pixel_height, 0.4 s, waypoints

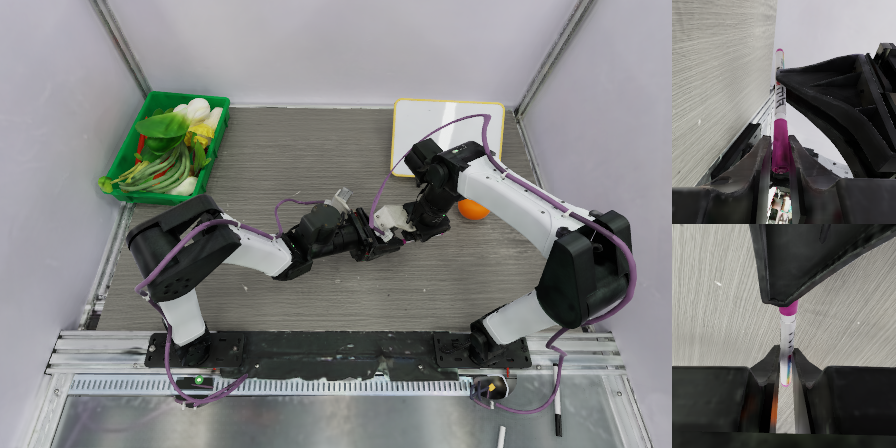R 200 714 380, -22 97 -10, -37 1 93, 9. L 136 704 359, 90 26 36, 23 -97 10, 11. Camera 836, 1 87 50, 100 -1 0

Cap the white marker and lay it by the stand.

R422236122500501500491 L402240127500499500489
